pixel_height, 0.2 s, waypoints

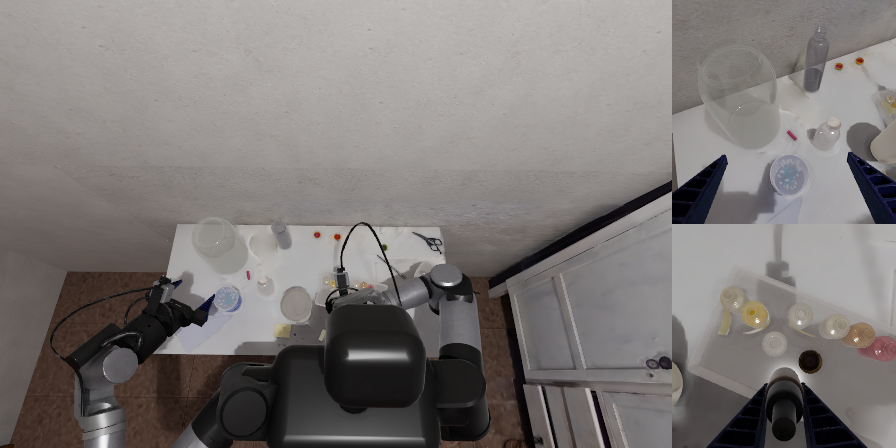R 27 1139 215, -7 91 42, 99 0 17, 28. L -386 917 201, 31 58 75, 92 0 -39, 103. Camera 1208, 0 92 40, 100 0 0

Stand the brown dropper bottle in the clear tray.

R344301060500500500485 L196289291500500500501
